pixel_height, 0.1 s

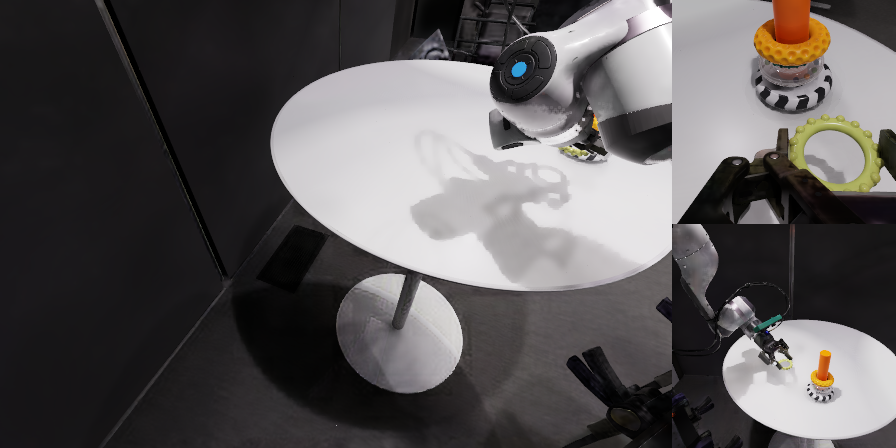R 447 322 519, 72 52 46, 54 2 -84, 65. Camera 415, 1 73 69, 100 -1 0

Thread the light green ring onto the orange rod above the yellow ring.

R611094171498499500478
